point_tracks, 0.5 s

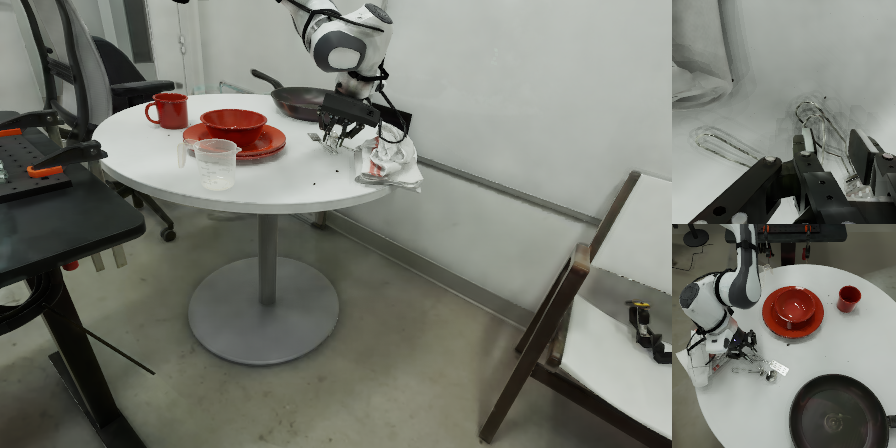R -10 -228 974, -29 60 75, -95 -28 -14, 31. Camera 353, 11 -84 -53
0: (345.7, 104.5, 0.884)
1: (341.1, 144.4, 0.977)
2: (323.7, 138.7, 0.970)

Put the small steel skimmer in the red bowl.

0: (347.0, 109.3, 0.894)
1: (343.2, 148.4, 0.987)
2: (325.9, 143.4, 0.980)
